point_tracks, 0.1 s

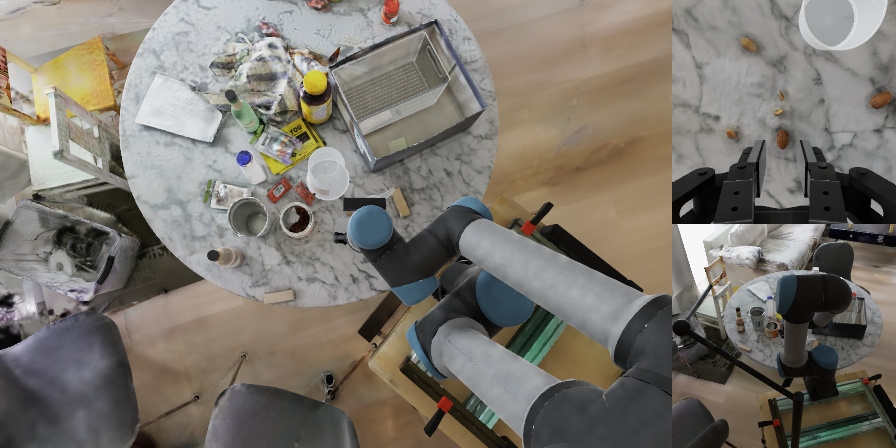R 60 42 917, 0 13 99, 100 0 0, 24. Camera 966, 0 -13 -99
0: (363.5, 235.9, 0.798)
1: (351.4, 240.6, 0.917)
2: (368.8, 240.7, 0.917)

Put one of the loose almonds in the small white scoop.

0: (362.9, 236.9, 0.814)
1: (351.0, 241.6, 0.933)
2: (368.2, 241.6, 0.933)
